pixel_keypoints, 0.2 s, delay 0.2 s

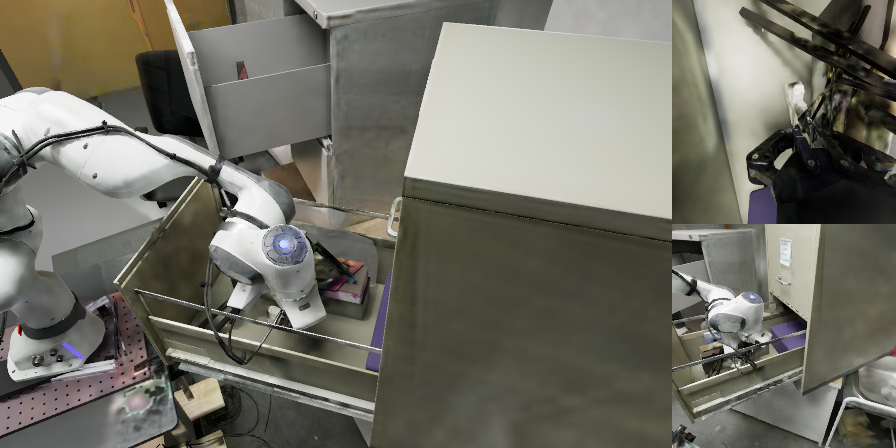R -85 197 960, -1 48 88, 33 -82 46, 20. Camera 1022, -1 -70 -71

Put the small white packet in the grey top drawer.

R483612491481671468488643481
